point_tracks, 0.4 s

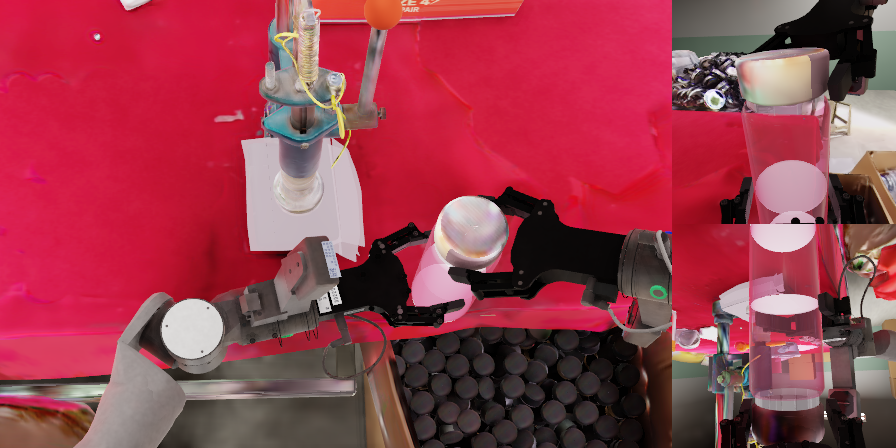R 130 14 795, -85 -14 51, -37 85 -37, 69. L 110 49 886, 97 -21 14, 24 92 -31, 70. Camera 943, 6 -34 -94
0: (605.5, 260.5, 0.734)
1: (490.0, 198.9, 0.812)
2: (460.6, 281.3, 0.779)
10: (329.8, 296.2, 0.869)
11: (454.0, 311.8, 0.872)
12: (429.7, 231.1, 0.900)

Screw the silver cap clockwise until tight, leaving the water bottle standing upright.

0: (599.1, 221.3, 0.712)
1: (483.6, 191.0, 0.808)
2: (469.0, 279.3, 0.774)
10: (329.8, 296.2, 0.869)
11: (448.3, 292.9, 0.878)
12: (435.2, 249.3, 0.894)
